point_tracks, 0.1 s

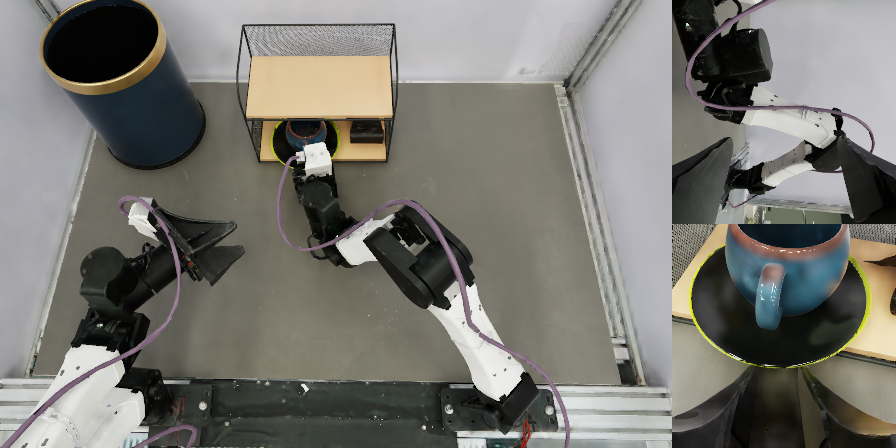R -54 -116 1019, -20 -80 57, 98 -20 6, 34. L -171 22 744, 70 -61 35, 4 -46 -89, 87. Camera 906, -1 -40 -91
0: (321.4, 214.1, 0.951)
1: (299.6, 173.8, 1.018)
2: (323.3, 169.2, 1.021)
10: (168.7, 286.8, 0.702)
11: (224.8, 222.3, 0.697)
12: (235.5, 251.3, 0.792)

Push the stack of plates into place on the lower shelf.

0: (319.5, 208.1, 0.946)
1: (297.4, 166.3, 1.007)
2: (321.4, 161.7, 1.011)
10: (168.7, 286.9, 0.702)
11: (224.7, 222.2, 0.697)
12: (235.5, 251.4, 0.792)
